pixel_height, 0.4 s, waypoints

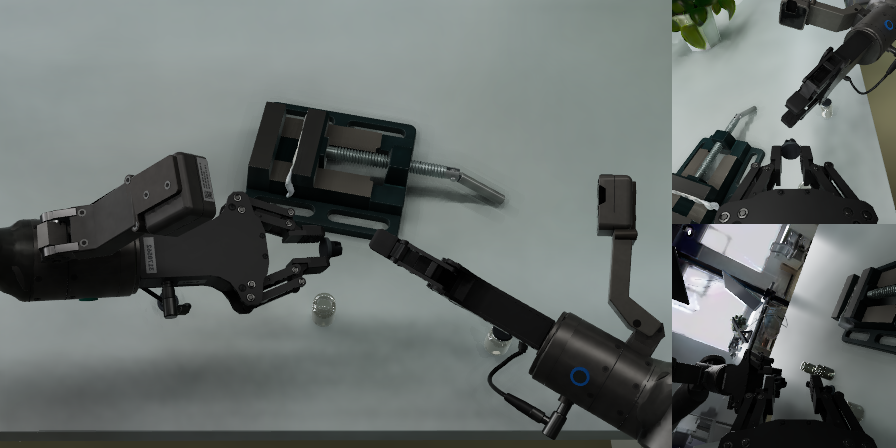R 71 617 346, -82 5 57, 30 89 35, 33. L 8 614 341, 94 28 22, 16 20 -97, 18. Camera 735, 4 86 51, 100 -4 0

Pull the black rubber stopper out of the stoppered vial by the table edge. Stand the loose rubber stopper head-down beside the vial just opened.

R388238125489489529499 L317249121510505473495
